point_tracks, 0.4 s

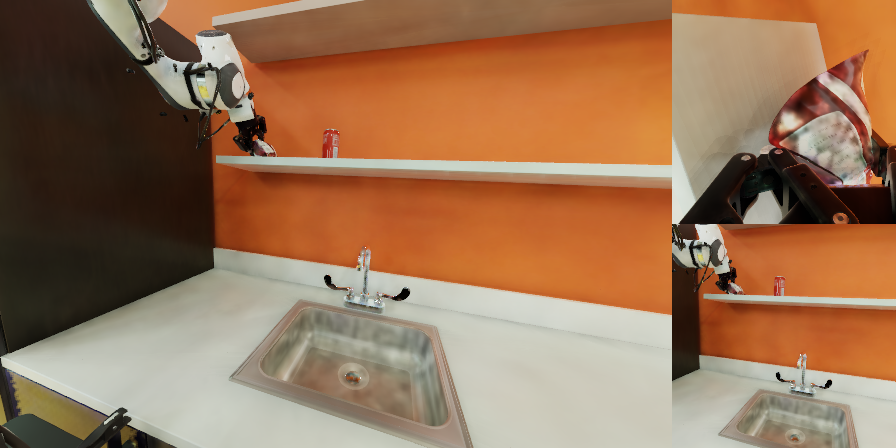R -293 -281 800, -1 48 87, 45 -78 44, 57. Camera 420, 5 -99 -16
0: (246.2, 119.8, 0.695)
1: (251.2, 155.6, 0.783)
2: (263.8, 142.6, 0.817)

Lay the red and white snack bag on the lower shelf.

0: (246.3, 119.7, 0.694)
1: (249.9, 157.1, 0.779)
2: (265.3, 141.3, 0.820)
